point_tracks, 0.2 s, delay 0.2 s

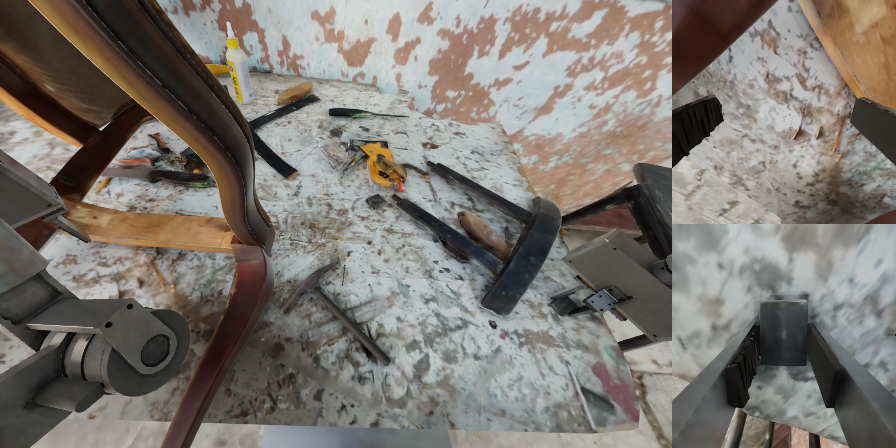R 479 164 497, -8 53 84, -51 -75 42, 31. L -462 48 380, -10 50 86, 72 -56 41, 96. Camera 482, 8 -53 -84
0: (632.6, 284.8, 0.396)
1: (579.2, 314.5, 0.486)
2: (556.3, 292.5, 0.508)
10: (-54.3, 213.5, 0.276)
11: (86.0, 233.2, 0.404)
12: (-3.8, 278.4, 0.356)

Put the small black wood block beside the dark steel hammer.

0: (639.8, 282.5, 0.386)
1: (576.6, 306.2, 0.483)
2: (567.4, 297.5, 0.492)
10: (-54.3, 213.6, 0.277)
11: (85.8, 233.3, 0.403)
12: (-3.5, 278.3, 0.356)
